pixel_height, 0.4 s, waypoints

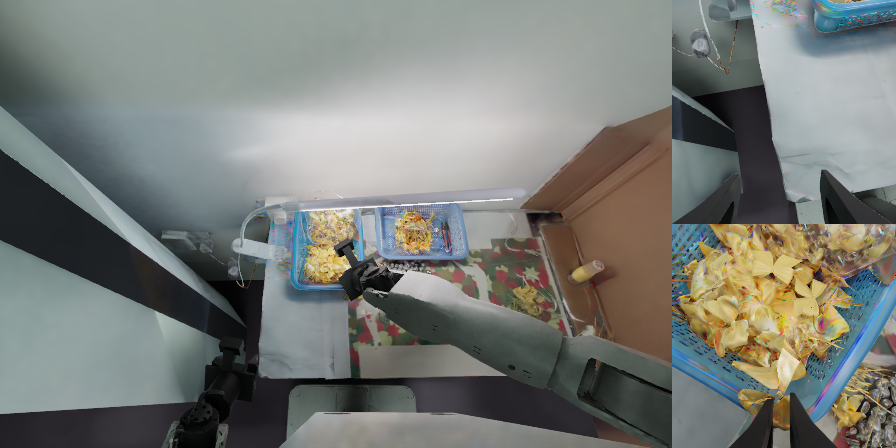R 41 865 282, -24 88 40, 84 -2 54, 10. L -213 827 71, 11 77 63, 99 0 -17, 49. Base. Head 0 63. Camera 980, 0 89 45, 100 0 0

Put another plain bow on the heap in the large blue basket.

R330270113502510501494 L245358152500500500501 B500500500 E500500
